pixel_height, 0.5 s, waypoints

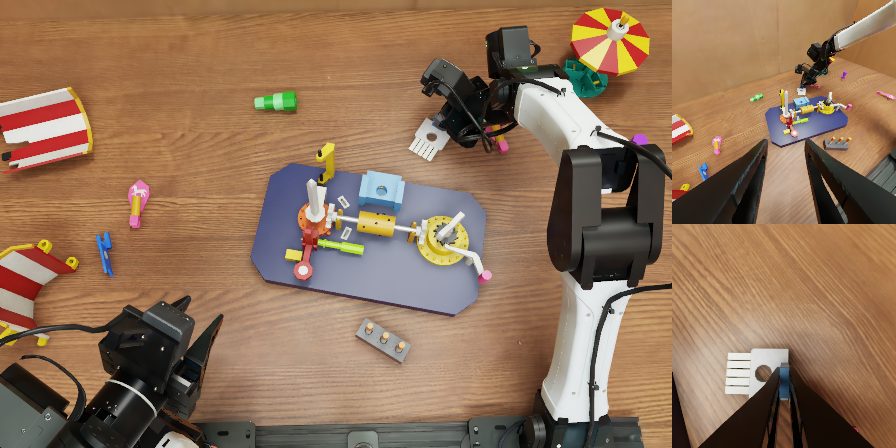R 179 861 488, -42 86 28, 55 0 83, 8. L -147 606 108, 43 41 81, 88 2 -48, 39. Camera 886, 0 94 33, 100 0 0

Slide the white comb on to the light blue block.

R439113077502493498492 L199317280500500500501
